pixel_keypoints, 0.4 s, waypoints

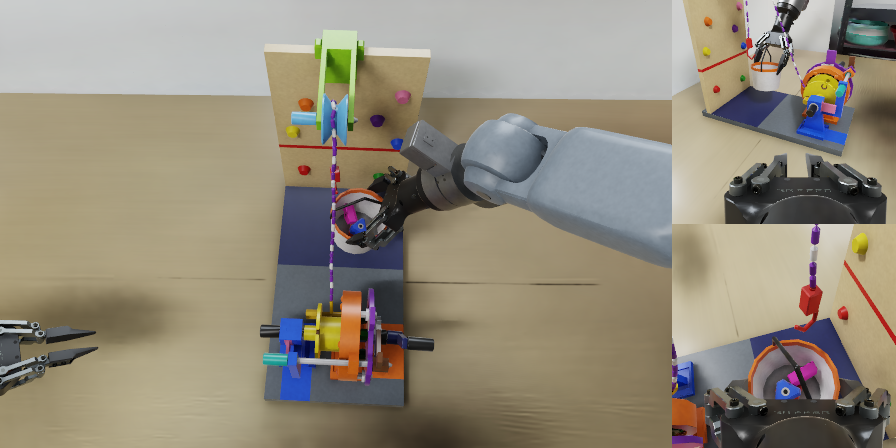R 33 -10 888, -56 23 80, 32 -83 46, 92. L -329 156 744, 84 -6 54, 34 83 -44, 21. Camera 913, 0 -45 -90

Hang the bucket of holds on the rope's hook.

R553460501500519511513463491 L150701500256694501252656498
